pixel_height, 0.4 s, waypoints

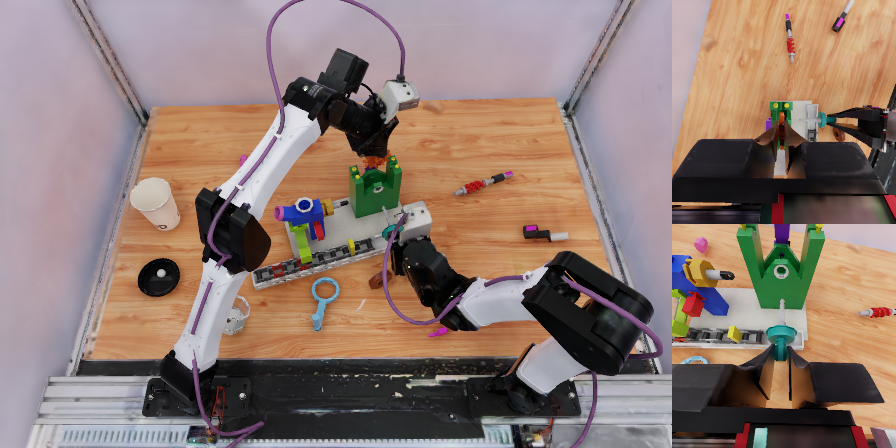R 95 878 480, -27 33 90, 96 -2 29, 17. L 64 745 619, 70 69 20, 29 -1 -96, 8. Camera 955, -3 86 51, 100 4 0

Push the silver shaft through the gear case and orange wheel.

R395230097509500505483 L383149210500500500492
